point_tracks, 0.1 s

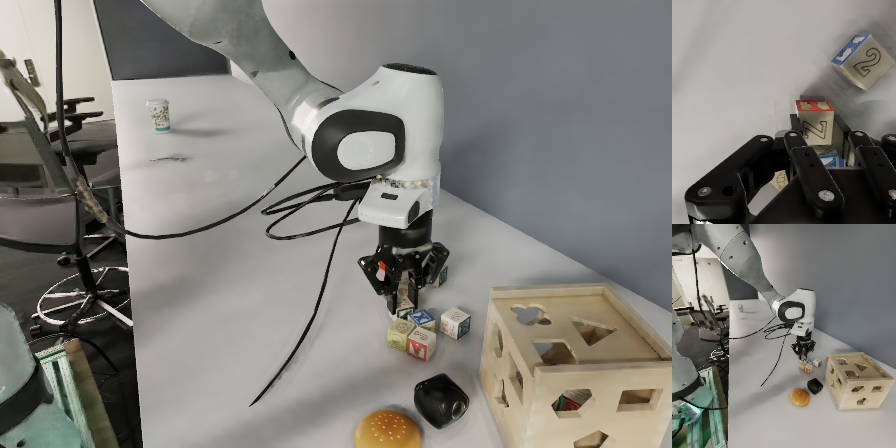R 102 120 702, 4 89 45, 95 -17 25, 30. Camera 458, -4 -89 -45
0: (404.3, 233.3, 0.648)
1: (387.5, 306.0, 0.696)
2: (417.2, 299.1, 0.708)

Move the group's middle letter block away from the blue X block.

0: (396.2, 208.5, 0.642)
1: (388.5, 281.7, 0.693)
2: (400.9, 279.1, 0.698)
